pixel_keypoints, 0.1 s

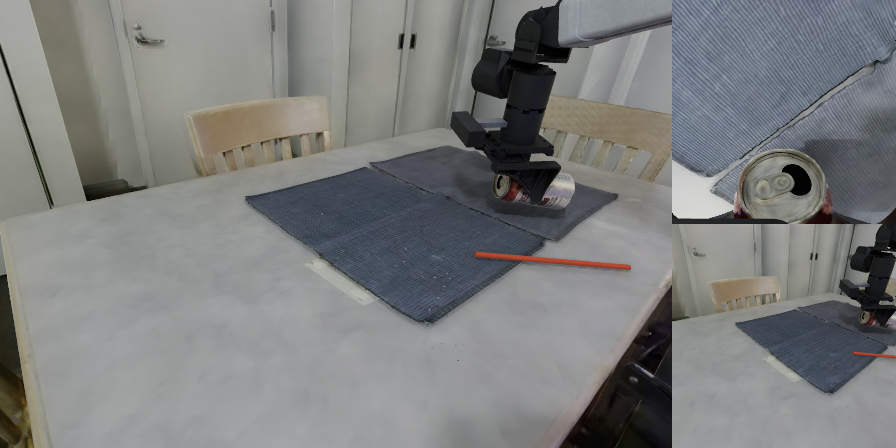R 338 -65 669, 2 82 57, -3 -57 82, 63. Camera 310, 4 -88 -47

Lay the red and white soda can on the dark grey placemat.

R714362524718476507692449506
